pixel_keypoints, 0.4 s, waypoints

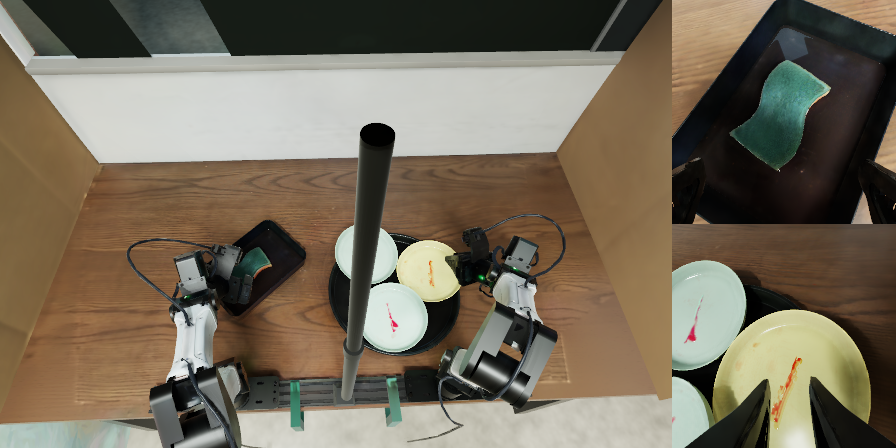R 305 90 985, -41 -21 89, 90 -21 37, 24. L -262 131 968, 15 -15 98, 96 26 -11, 92. Camera 998, 1 -54 -84

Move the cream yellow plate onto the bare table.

R669543528629538532640534528 L379556545419580526387548547
